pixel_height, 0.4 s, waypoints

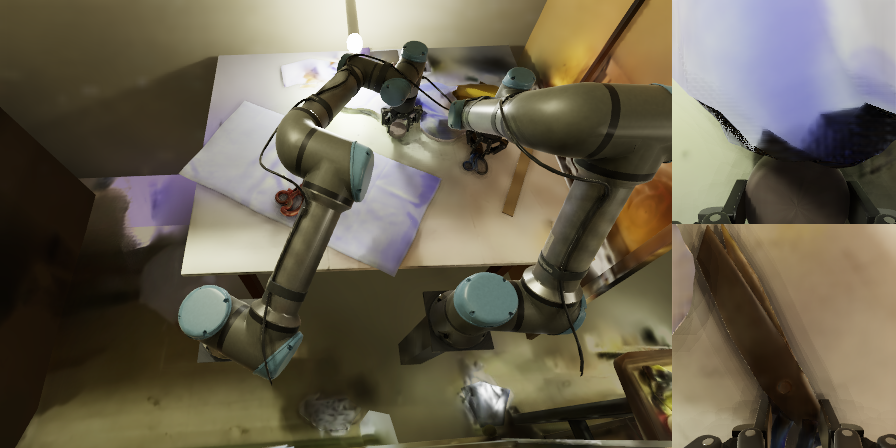R 483 968 774, 0 100 0, 87 0 -50, 34. L 213 966 883, -1 100 0, 100 1 9, 66. Camera 980, -1 89 46, 100 1 0

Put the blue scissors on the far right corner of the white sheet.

R480150029500500500466 L398131024500500500460
